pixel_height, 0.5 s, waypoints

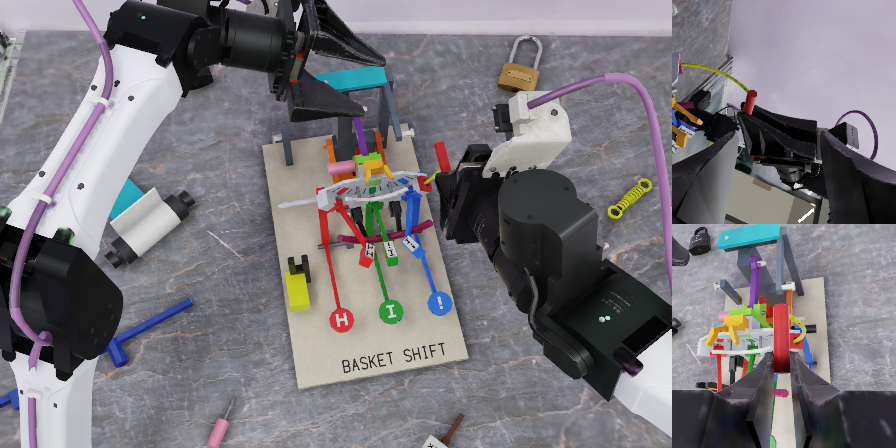R 115 610 340, -25 33 91, 96 23 18, 11. L 21 565 429, 94 34 5, 31 -91 29, 60. Camera 868, -1 91 42, 100 1 0

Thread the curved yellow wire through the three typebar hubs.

R454181250497499514489 L361081303500500500501
